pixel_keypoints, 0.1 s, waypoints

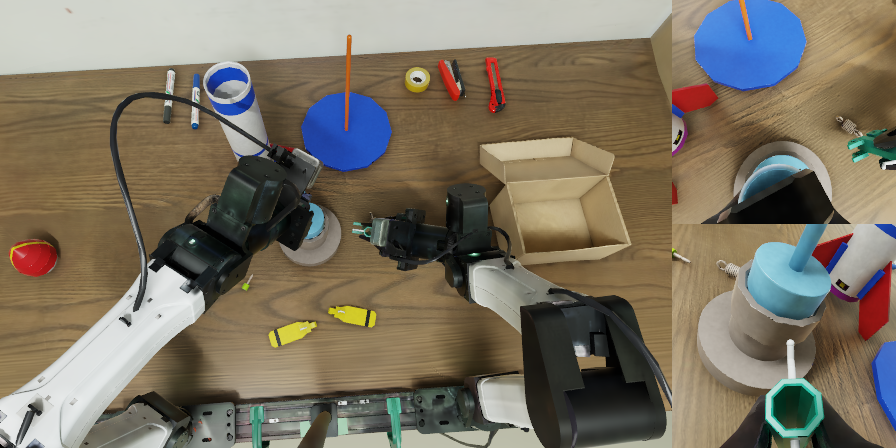R 57 12 777, -86 -14 50, 13 -99 -6, 17. L -54 -41 688, 38 -34 86, 85 49 -18, 12. Camera 835, 0 -34 -94

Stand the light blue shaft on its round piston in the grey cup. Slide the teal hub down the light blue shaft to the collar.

R597528499531518499532502500 L427504521471471519461461516
